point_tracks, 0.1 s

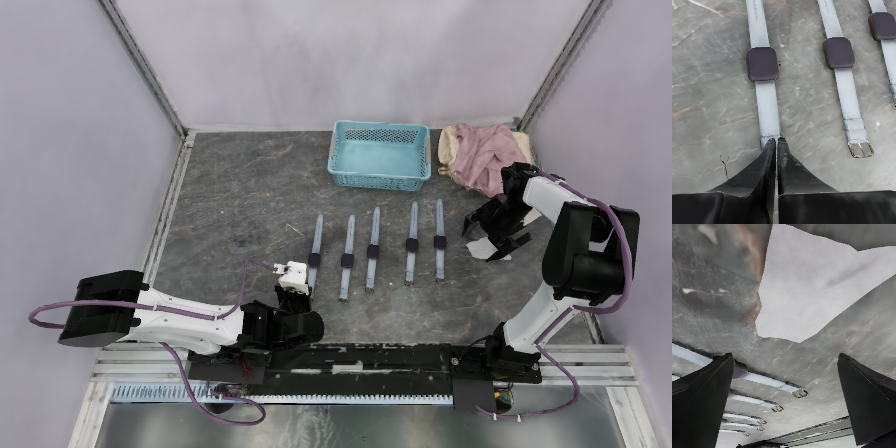R 388 53 913, 1 49 87, 50 75 -43, 86. L -71 162 852, 26 -56 79, 97 13 -23, 3. Camera 869, -3 -50 -87
0: (497.7, 221.6, 0.808)
1: (466.4, 228.9, 0.936)
2: (493.3, 259.3, 0.890)
10: (290.5, 326.2, 0.757)
11: (312.2, 289.1, 0.849)
12: (303.5, 287.5, 0.855)

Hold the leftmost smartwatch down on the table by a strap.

0: (501.9, 219.0, 0.811)
1: (475.5, 224.7, 0.942)
2: (491.8, 259.0, 0.890)
10: (290.5, 326.2, 0.757)
11: (311.9, 289.1, 0.850)
12: (303.6, 287.6, 0.855)
